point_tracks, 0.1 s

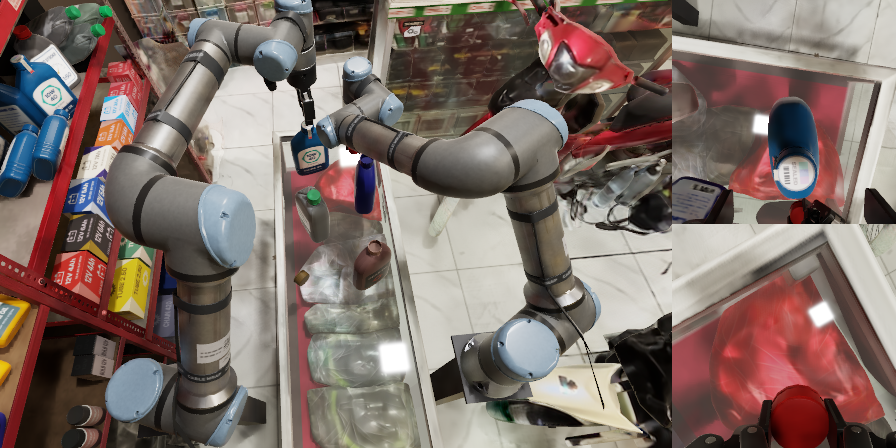R 59 -248 1258, 2 48 88, 91 36 -21, 38. L -83 -301 1047, 1 48 88, -25 -85 47, 87. Camera 1025, -2 -48 -88
0: (355.1, 121.5, 1.152)
1: (345.9, 145.0, 1.264)
2: (362.4, 150.6, 1.251)
10: (301.4, 77.0, 0.942)
11: (301.4, 99.1, 1.072)
12: (309.9, 127.4, 1.022)

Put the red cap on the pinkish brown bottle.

0: (355.2, 119.8, 1.146)
1: (351.3, 145.3, 1.253)
2: (357.0, 147.2, 1.249)
10: (301.4, 77.0, 0.942)
11: (301.4, 99.0, 1.072)
12: (309.9, 127.4, 1.022)
